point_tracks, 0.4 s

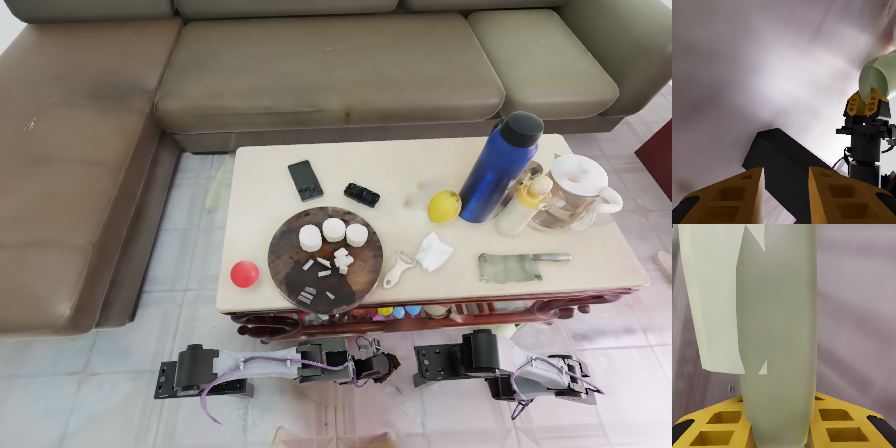R 546 457 1186, 10 -48 87, 35 84 42, 16. L 209 499 1124, 78 18 60, 48 -79 -39, 19. Camera 1290, 0 -53 -85
0: (493.7, 375.9, 1.081)
1: (482.2, 343.7, 1.178)
2: (483.6, 350.3, 1.193)
10: (371.2, 368.8, 1.051)
11: (398.5, 362.3, 1.116)
12: (392.4, 369.0, 1.131)

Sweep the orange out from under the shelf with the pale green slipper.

0: (496.0, 390.4, 1.046)
1: (480.1, 358.2, 1.149)
2: (480.9, 361.9, 1.158)
10: (371.2, 368.7, 1.051)
11: (398.5, 362.3, 1.116)
12: (392.5, 369.0, 1.131)
